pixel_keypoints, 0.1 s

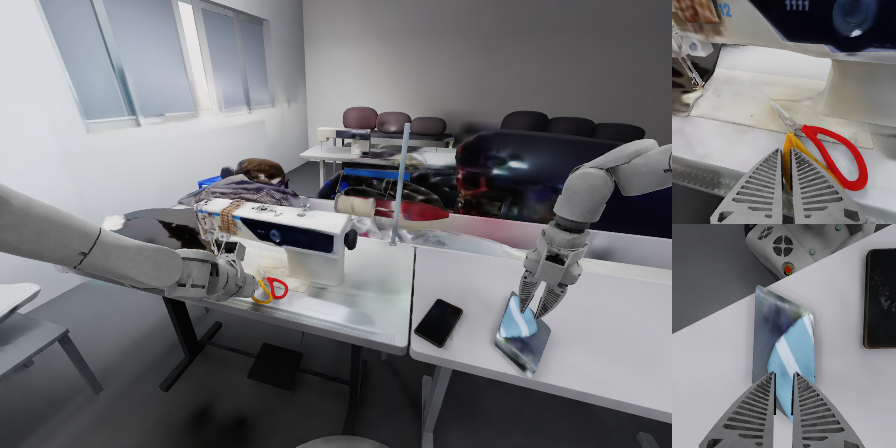R 489 218 679, 0 88 47, -73 -32 60, 22. L -247 187 807, 4 30 95, 100 4 -5, 10. Base. Camera 581, 0 -89 -46

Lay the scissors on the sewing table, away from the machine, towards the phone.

R711572500701635503686624497 L404591485427598485420596487
